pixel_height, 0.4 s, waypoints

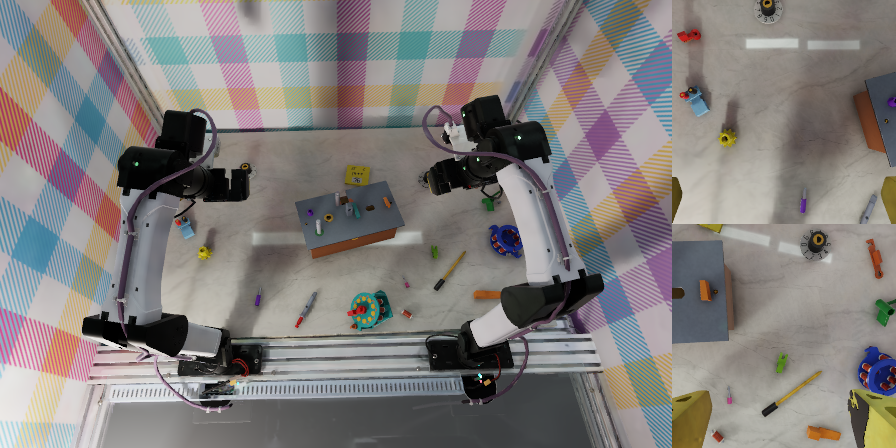R 255 655 481, -5 92 40, 97 -5 24, 72. L -259 631 446, -1 88 48, 100 1 2, 100. Camera 959, -1 87 49, 100 1 0

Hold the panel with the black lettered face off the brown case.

R416180263493431501469 L214188328500500500500
